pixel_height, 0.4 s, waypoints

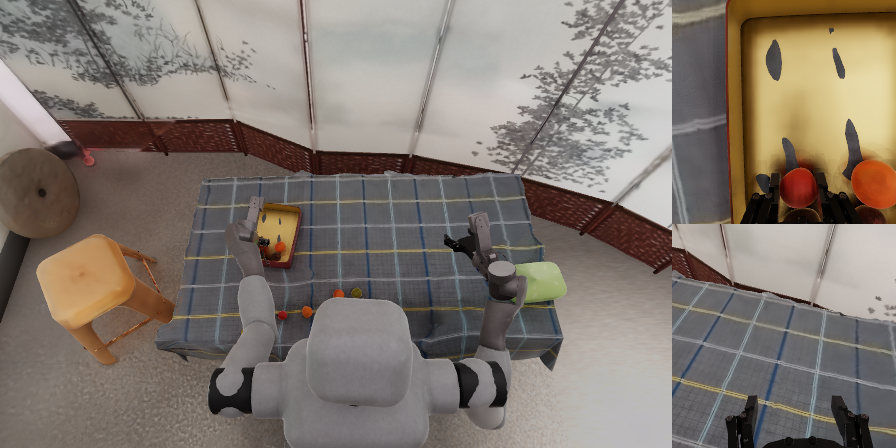R 374 1138 582, -18 57 80, 97 -4 25, 70. L -287 1366 668, 5 94 34, 99 0 -15, 32. Camera 1397, -1 88 48, 100 1 0

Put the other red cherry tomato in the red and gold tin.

L262243029499500500515
